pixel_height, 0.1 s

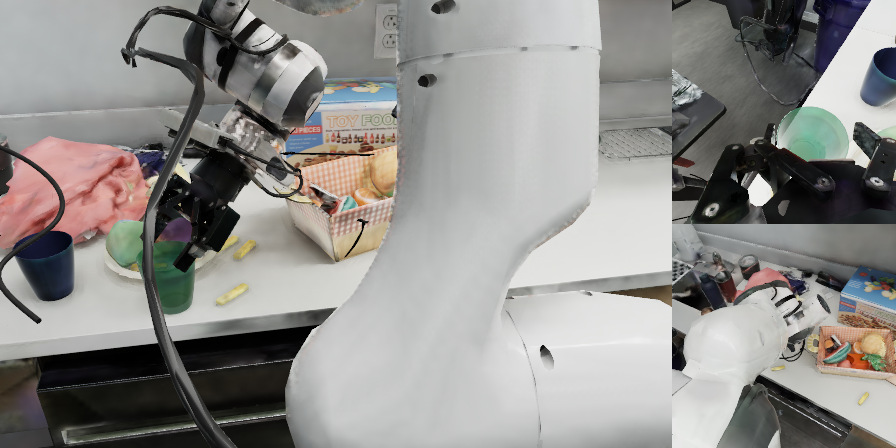R -238 446 702, -57 64 -51, -67 0 74, 88. Camera 727, 0 49 87, 100 0 0

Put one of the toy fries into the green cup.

R163251287500500500501
